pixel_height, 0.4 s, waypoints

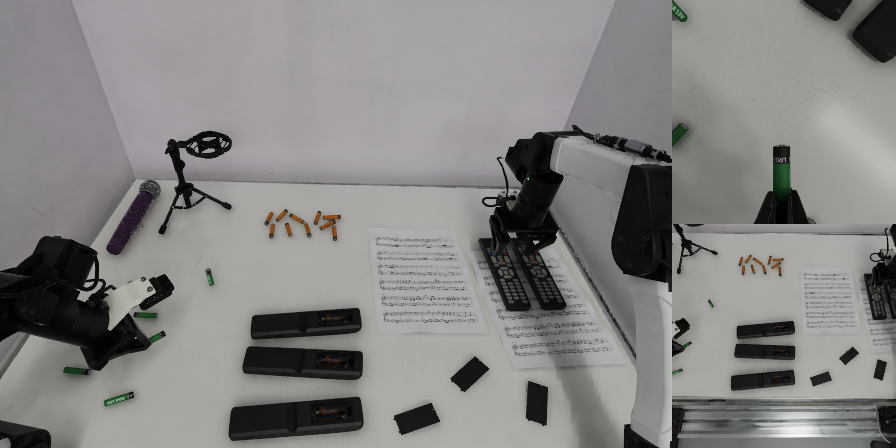R 370 592 612, 0 100 4, -100 1 -3, 62. L -305 589 387, 36 87 33, 65 2 -76, 9. Camera 670, 1 65 76, 100 -2 0

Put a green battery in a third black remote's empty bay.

R516248093500499500501 L170344093496508502491
